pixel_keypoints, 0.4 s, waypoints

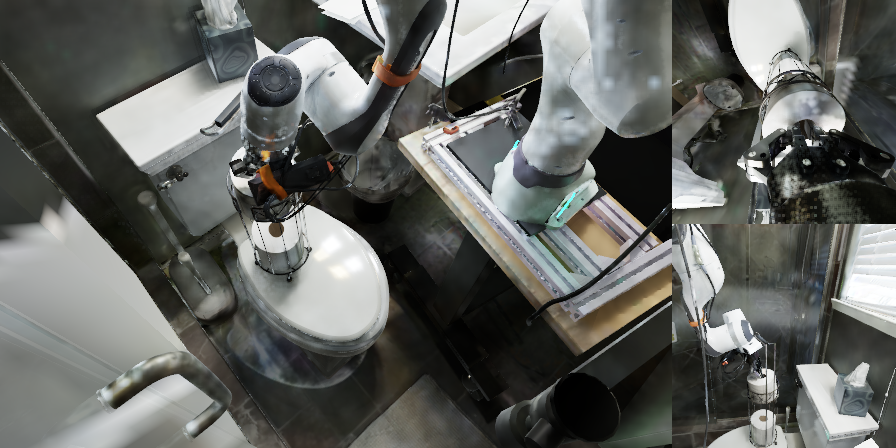R -148 -106 878, -21 22 95, -88 37 -28, 17. Camera 1161, 0 -53 -85

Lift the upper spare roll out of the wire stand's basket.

R459350370456376392428389378
